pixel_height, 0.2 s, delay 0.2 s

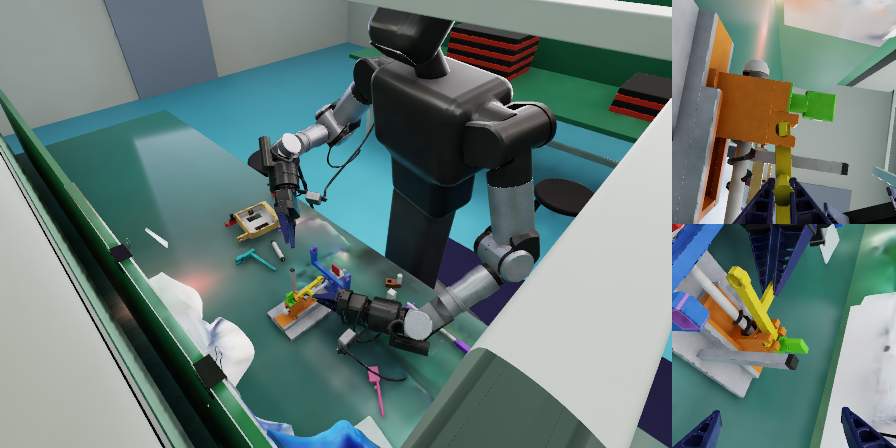R -128 702 732, 21 53 -82, -10 -82 -56, 69. L -55 790 605, -95 8 30, -12 -99 -11, 11. Camera 871, 0 65 76, 100 0 0

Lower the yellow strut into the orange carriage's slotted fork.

R290242169500500500501 L316299081500500500528
